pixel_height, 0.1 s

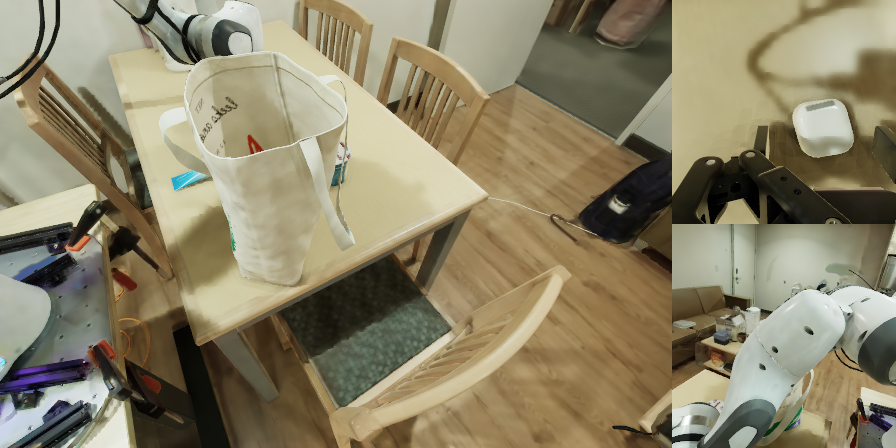R -229 585 711, -5 93 -37, -97 -13 -19, 76. Camera 605, 0 78 62, 100 -1 0

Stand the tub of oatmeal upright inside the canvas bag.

R253148038501506497499
